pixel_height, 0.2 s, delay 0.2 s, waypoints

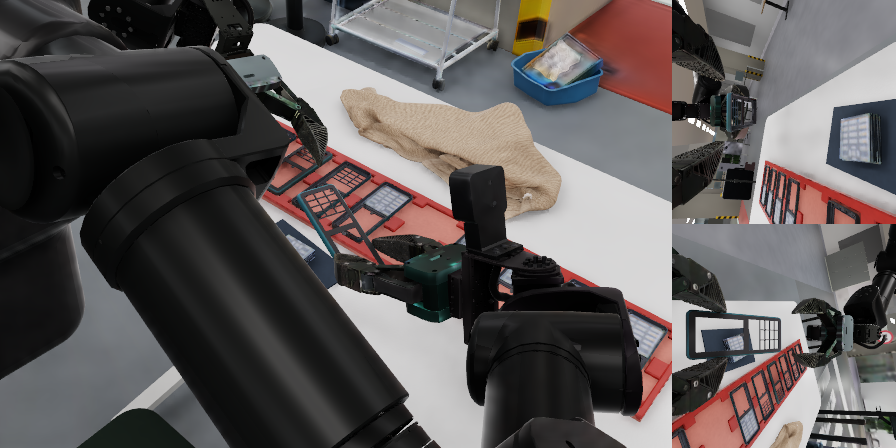R 24 619 640, -62 36 69, 78 19 60, 54. L -45 578 737, 51 39 -77, 77 19 61, 71. Camera 763, 0 67 74, 100 0 0

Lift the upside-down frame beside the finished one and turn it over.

R356254142500500500486 L301174183502500501501
